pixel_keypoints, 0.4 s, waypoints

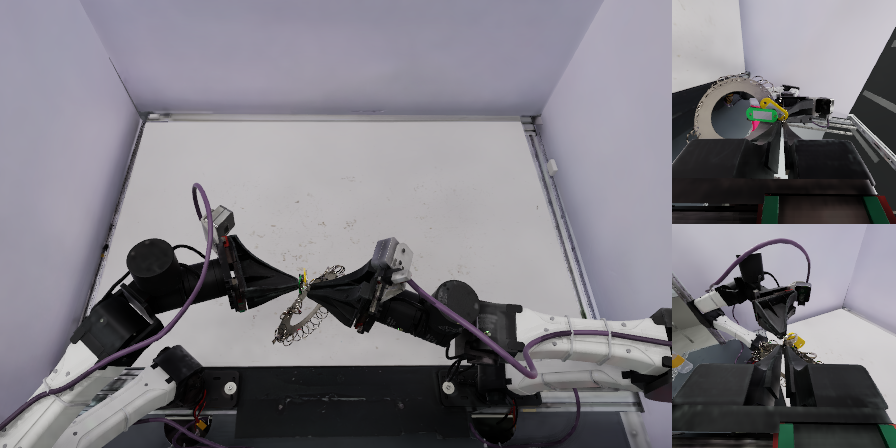R -27 99 647, -94 -35 5, 31 -74 60, 2. L -71 84 649, 93 -22 28, 9 -62 -78, 3. Camera 946, 0 -52 -86

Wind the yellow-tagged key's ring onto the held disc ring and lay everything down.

R558640503480605508484590504 L372613500453571506453580500
